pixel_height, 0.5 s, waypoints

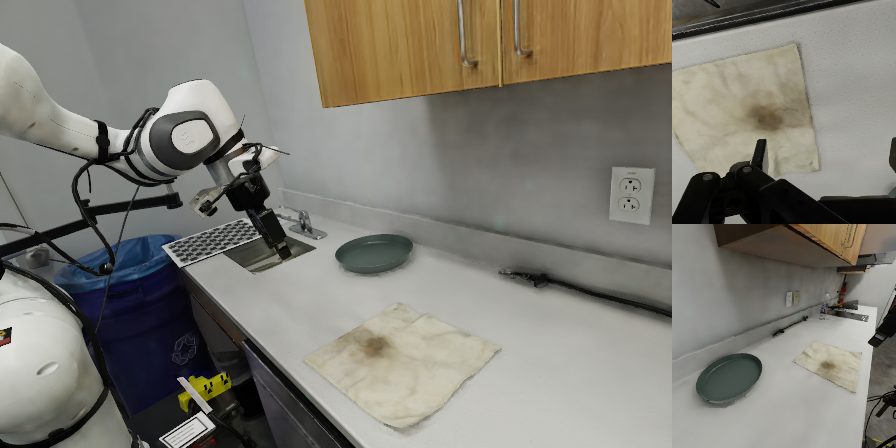R -162 279 704, 23 97 5, -43 6 90, 87. Camera 525, -6 32 95, 99 17 0

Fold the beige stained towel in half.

R303263208501494501449
